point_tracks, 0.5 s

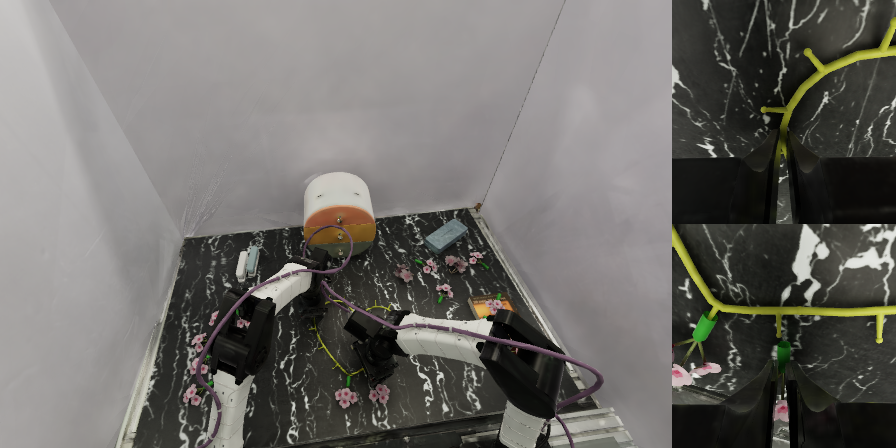R 95 397 822, -16 63 76, 90 -23 38, 9. L -64 285 948, 2 59 81, 100 -9 4, 5. Camera 892, -3 -70 -72
0: (386.2, 364.9, 0.731)
1: (368.2, 381.3, 0.816)
2: (377.8, 376.7, 0.827)
10: (311.2, 304.8, 0.851)
11: (318.7, 320.1, 0.949)
12: (310.3, 320.9, 0.948)

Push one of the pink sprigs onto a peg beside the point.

0: (384.7, 364.3, 0.732)
1: (368.4, 379.6, 0.820)
2: (375.0, 376.4, 0.828)
10: (311.2, 304.7, 0.851)
11: (317.9, 320.2, 0.948)
12: (311.1, 320.9, 0.948)
